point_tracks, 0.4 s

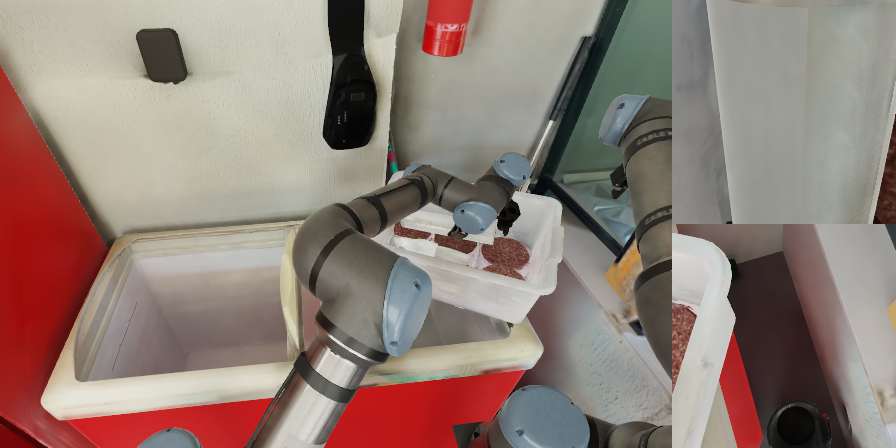R 628 -54 787, 6 51 86, 98 12 -14, 88. L 339 5 1079, -12 40 91, -36 83 -42, 58. Camera 856, 0 -75 -67
0: (678.0, 160.3, 0.684)
1: (608.7, 195.1, 0.794)
2: (665.0, 200.8, 0.779)
10: (473.3, 207.3, 0.970)
11: (451.1, 237.4, 1.063)
12: (457.4, 214.7, 1.096)

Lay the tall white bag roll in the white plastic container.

0: (678.1, 160.1, 0.684)
1: (608.8, 195.0, 0.794)
2: (665.2, 200.8, 0.779)
10: (473.8, 207.9, 0.972)
11: (450.2, 242.3, 1.058)
12: (458.9, 210.9, 1.103)
